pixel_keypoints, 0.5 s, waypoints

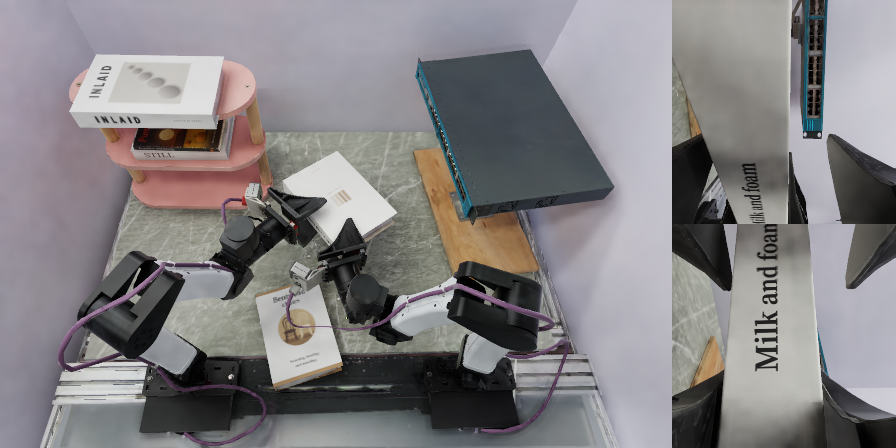R 22 12 880, -33 -83 46, 4 -50 -87, 41. L -38 -27 892, 70 -61 36, 1 -51 -86, 84. Camera 966, 2 -52 -85

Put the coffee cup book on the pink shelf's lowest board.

R530582500509516495511500505 L444534504483464508485500501
